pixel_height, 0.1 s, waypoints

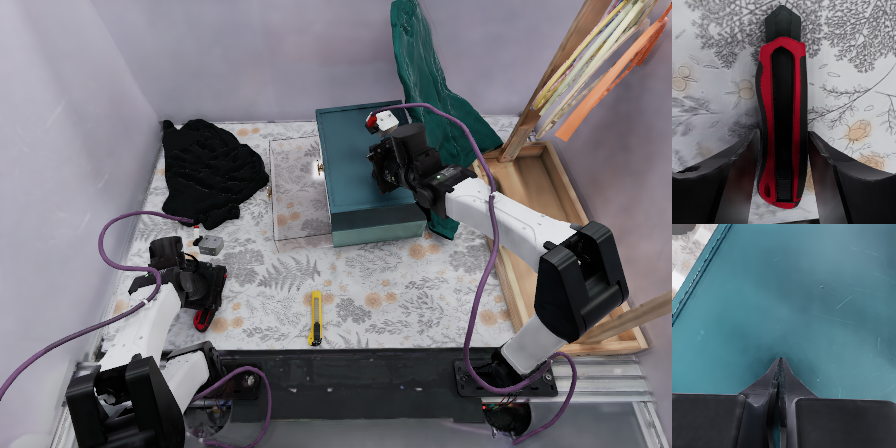R 68 670 541, -45 52 73, 85 -2 53, 0. L -319 836 308, 8 91 41, 98 0 -18, 37. Camera 853, -3 85 52, 100 3 0

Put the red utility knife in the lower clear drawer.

R377184156489500494500 L210292040500501500463
